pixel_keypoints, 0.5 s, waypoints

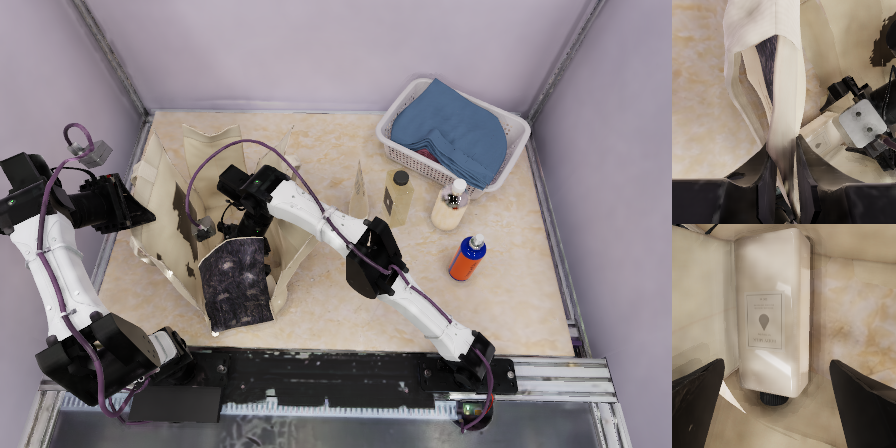R -196 106 934, -47 79 39, -31 -56 77, 87. L -372 -17 825, 39 -23 89, 90 -13 -42, 13. Camera 965, -1 -48 -88

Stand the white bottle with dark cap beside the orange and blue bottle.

R435549552420635542413588548 L256509500315486503307488497
